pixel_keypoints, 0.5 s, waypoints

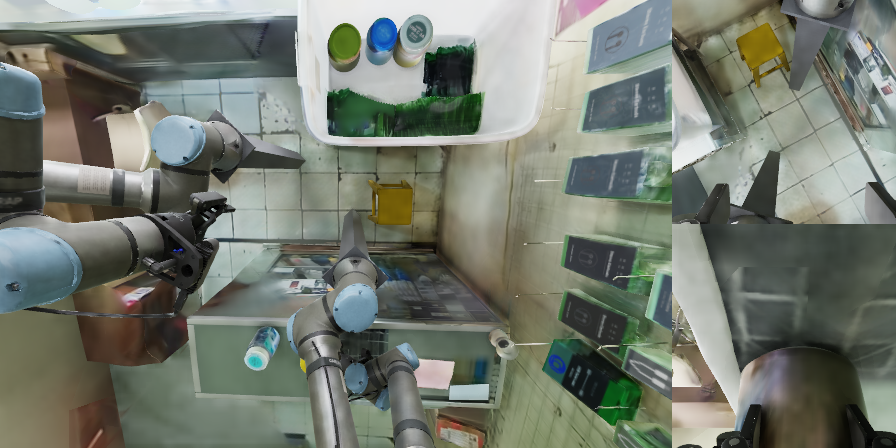R -41 501 1072, -63 -14 77, 2 98 20, 57. L -229 8 539, 23 -10 97, -47 86 20, 87. Camera 1257, -6 20 -98

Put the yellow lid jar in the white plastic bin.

R504711495485676496485697494 L340518500377541501399469499
